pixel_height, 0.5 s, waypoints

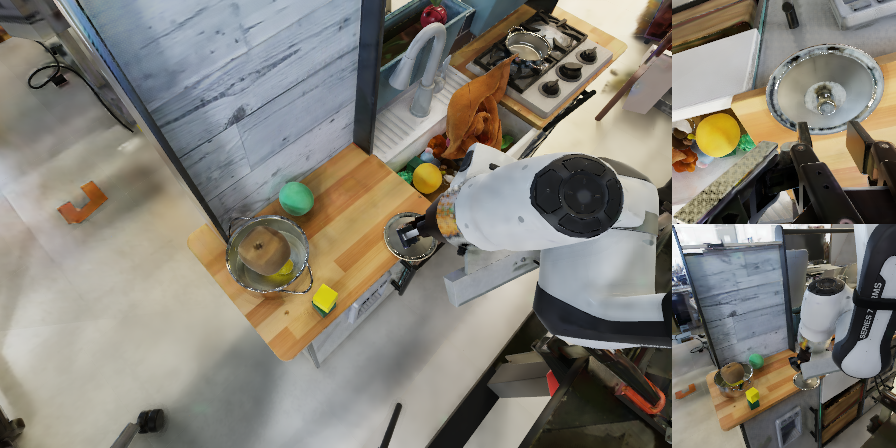R 145 563 278, -16 91 37, -91 2 -42, 34. Camera 616, 0 90 45, 100 0 0

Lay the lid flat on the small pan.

R413233023499500501499
